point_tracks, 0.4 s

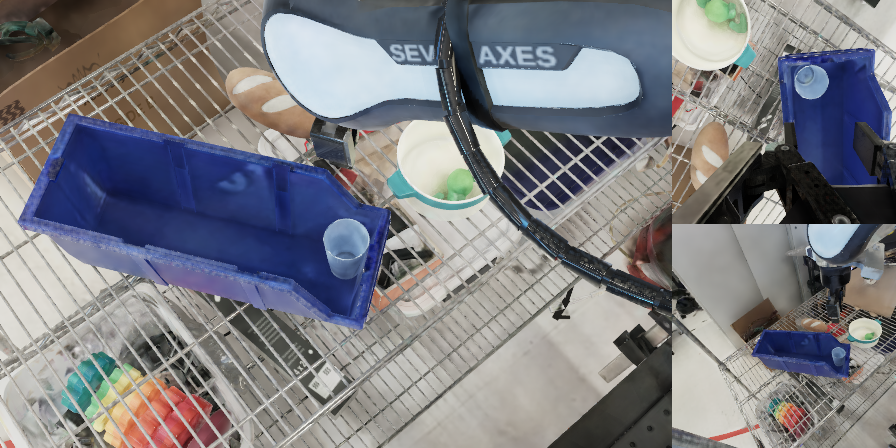R 14 -80 723, -1 48 88, -31 83 -46, 48. Camera 864, 0 -44 -90
0: (354.6, 43.7, 0.618)
1: (362.4, 105.8, 0.739)
2: (339.5, 165.1, 0.707)

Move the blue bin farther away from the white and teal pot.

0: (325.8, 35.0, 0.640)
1: (336.2, 91.5, 0.762)
2: (317.0, 151.1, 0.732)
